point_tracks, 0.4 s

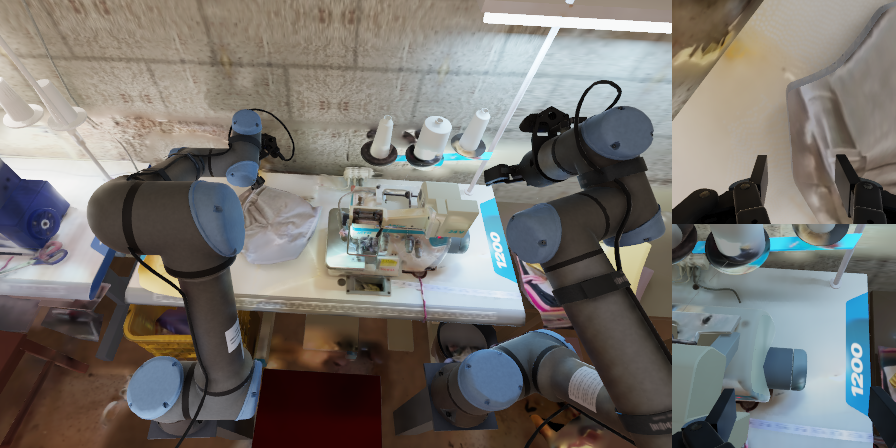R 385 -95 795, -4 10 99, 100 -2 4, 87. L -293 -144 1196, -20 39 90, 64 74 -19, 48. Camera 1018, 3 -56 -82
0: (539.6, 168.0, 0.676)
1: (483.6, 182.1, 0.793)
2: (530.4, 181.5, 0.797)
10: (248.3, 161.8, 1.088)
11: (255.4, 188.7, 1.189)
12: (243.3, 174.2, 1.202)

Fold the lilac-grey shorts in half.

10: (249.2, 164.6, 1.101)
11: (256.1, 191.0, 1.202)
12: (244.2, 176.6, 1.215)
